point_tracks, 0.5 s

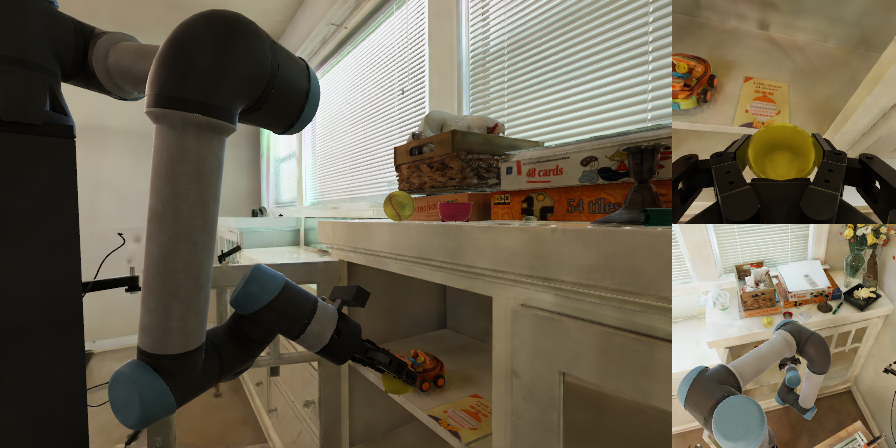R 104 251 553, 79 55 26, 42 -19 -89, 53. Camera 21, -2 -100 -3
0: (341.9, 339.9, 0.522)
1: (385.8, 368.3, 0.586)
2: (411.5, 377.7, 0.520)

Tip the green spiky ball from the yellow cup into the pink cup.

0: (403.6, 364.0, 0.584)
1: (443.9, 386.6, 0.635)
2: (455.8, 395.4, 0.603)
